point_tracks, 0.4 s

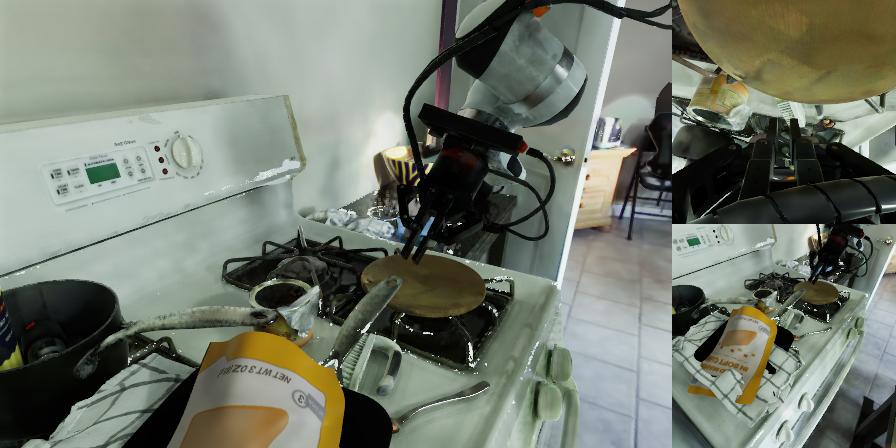R 106 39 636, -50 84 -21, 82 39 -42, 14. Camera 373, 0 -93 -36
0: (452.7, 180.9, 0.661)
1: (402.4, 247.3, 0.643)
2: (424.4, 257.5, 0.629)

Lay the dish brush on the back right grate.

0: (445.8, 229.6, 0.594)
1: (396.1, 310.5, 0.574)
2: (429.8, 323.7, 0.557)
